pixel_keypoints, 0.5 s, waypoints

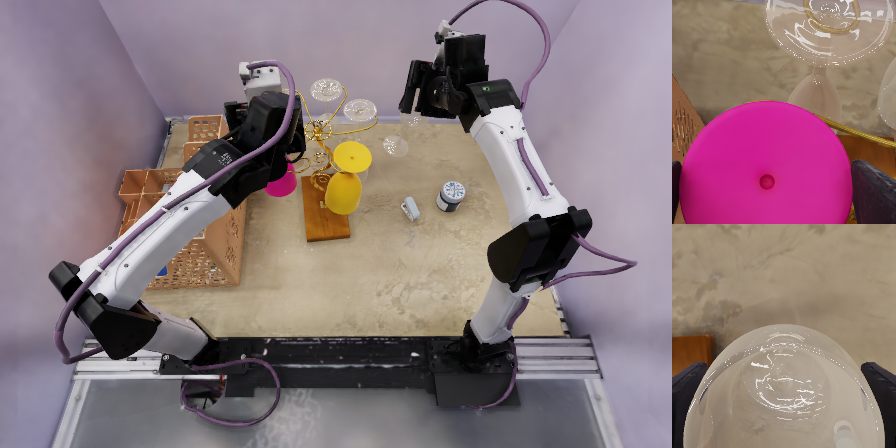R 186 -271 776, -18 -43 88, 98 4 22, 69. L -131 -183 675, -17 -64 75, 98 -15 9, 76. Camera 859, 0 -48 -88

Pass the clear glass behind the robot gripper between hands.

R605334501566320503596326499 L436408501461357502407367501
